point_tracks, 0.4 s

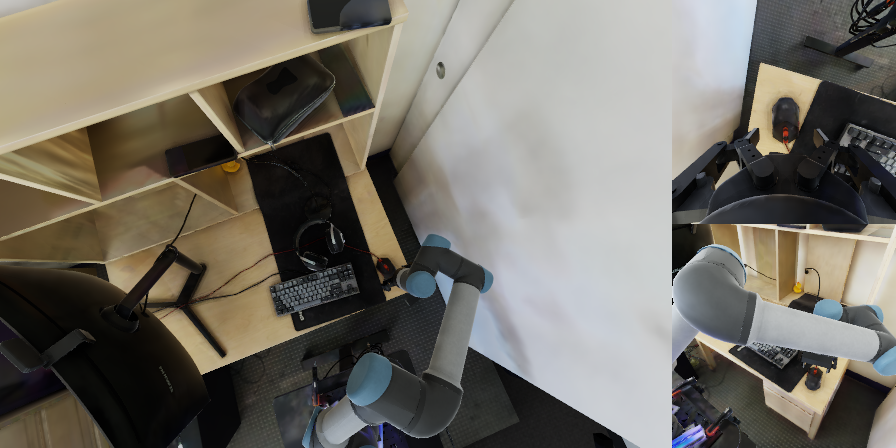R 230 200 1056, -6 9 99, -81 58 -10, 85. Camera 1178, 0 -16 -99
0: (404.0, 278.3, 0.936)
1: (404.9, 266.8, 1.061)
2: (384.1, 282.8, 1.051)

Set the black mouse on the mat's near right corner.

0: (402.2, 276.9, 0.956)
1: (403.4, 265.9, 1.080)
2: (382.9, 281.7, 1.070)
